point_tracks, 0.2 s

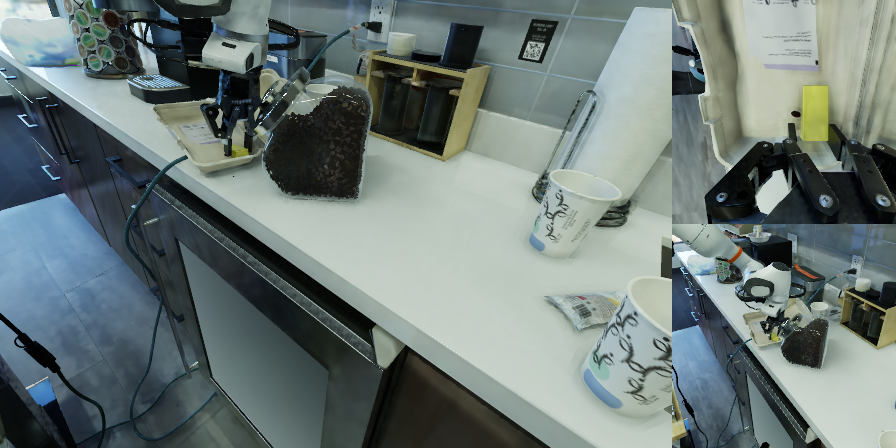R -200 -155 667, -22 75 62, 76 -27 59, 40. Camera 303, 8 -82 -57
0: (239.7, 88.2, 0.592)
1: (223.5, 149.8, 0.649)
2: (251.0, 145.8, 0.684)

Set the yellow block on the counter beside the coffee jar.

0: (239.7, 88.2, 0.592)
1: (233.0, 148.4, 0.661)
2: (242.2, 147.1, 0.673)
